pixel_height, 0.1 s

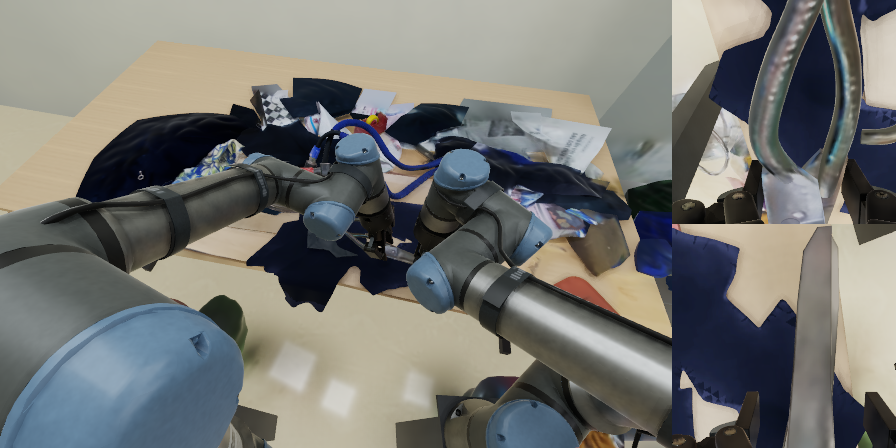R 198 666 342, 0 100 -1, -39 -1 -92, 60. L 123 679 377, 28 95 -13, 40 0 92, 45. Camera 806, 0 83 55, 100 0 0

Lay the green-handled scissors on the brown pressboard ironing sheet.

R436259159499507500512 L368244121500500500465
